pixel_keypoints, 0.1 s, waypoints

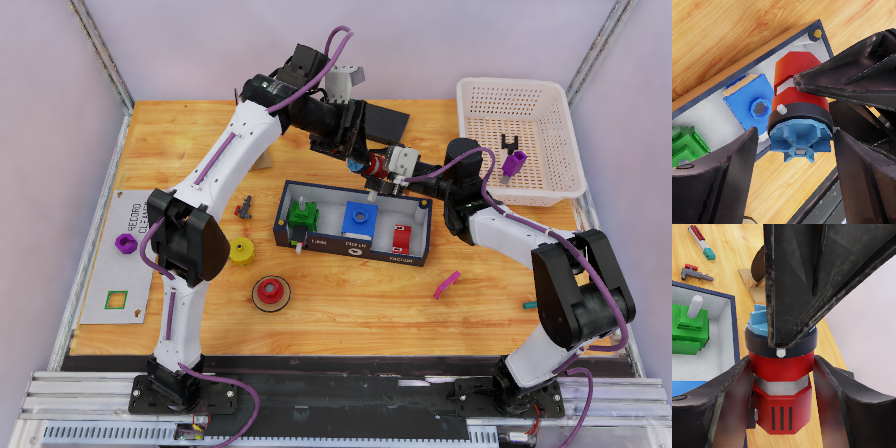R 66 -116 936, -91 -31 27, 30 -95 -7, 44. L 36 -133 921, 69 16 70, 67 23 -71, 58. Camera 974, 0 -50 -87

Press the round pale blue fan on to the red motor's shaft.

R593437501532419498535404501 L466370493528402491498393496
